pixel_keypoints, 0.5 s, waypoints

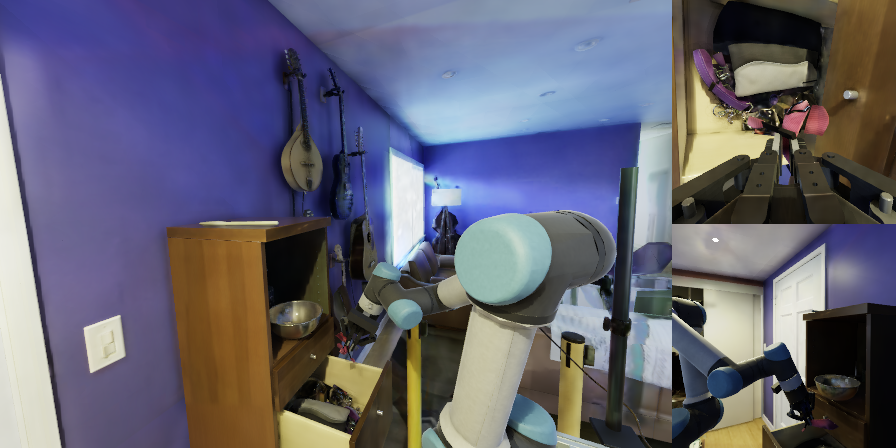R 46 393 879, -37 88 29, -87 -44 22, 7. Camera 677, -5 -99 -10

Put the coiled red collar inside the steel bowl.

R516558477503607479499603477
